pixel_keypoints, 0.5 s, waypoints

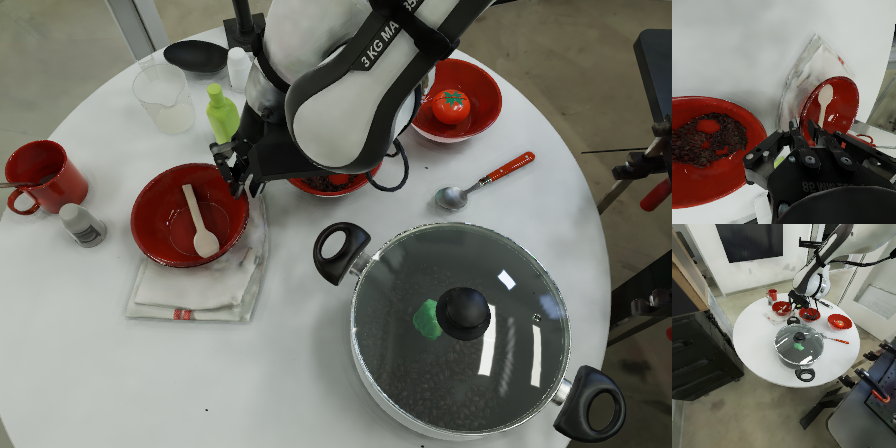R -127 -49 700, -37 57 73, -84 12 -52, 24. Camera 667, -2 -46 -89

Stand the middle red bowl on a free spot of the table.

R435354495425443494398447498
